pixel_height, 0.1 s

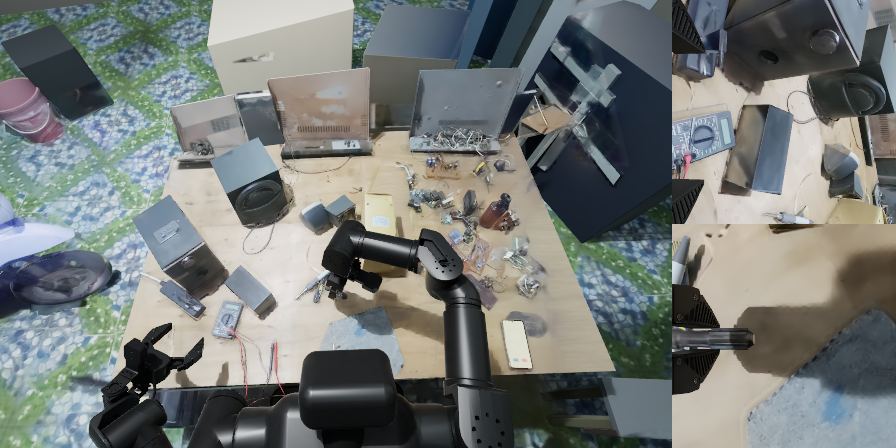R -4 1116 364, -9 100 2, -41 -2 -91, 20. L -441 1026 214, 30 58 76, 93 1 -37, 108. Camera 1182, 0 87 49, 100 0 0

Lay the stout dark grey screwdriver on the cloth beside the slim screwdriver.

R338302068494518507486
